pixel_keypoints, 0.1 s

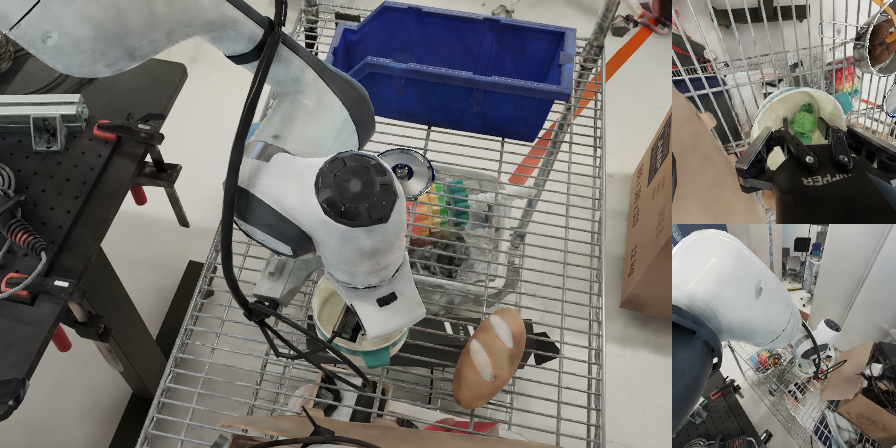R 42 107 900, 7 40 91, 36 -87 35, 53. Camera 823, 0 -56 -83

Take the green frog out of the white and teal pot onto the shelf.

R528577498523659499541586498
